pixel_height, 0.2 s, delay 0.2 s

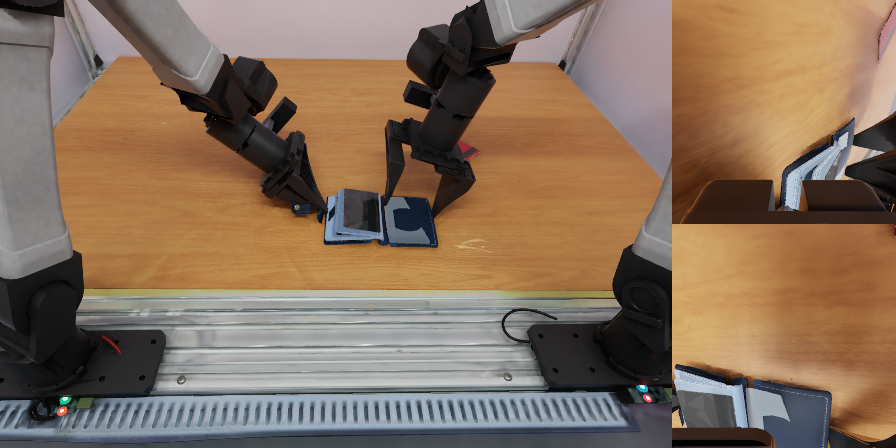R 122 401 436, -29 96 -2, 96 29 -4, 74. L -14 412 438, 76 65 -5, 65 -76 5, 0. Camera 425, 2 71 70, 100 -2 0

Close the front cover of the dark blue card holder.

R409197044501499511500 L323208008501499502501
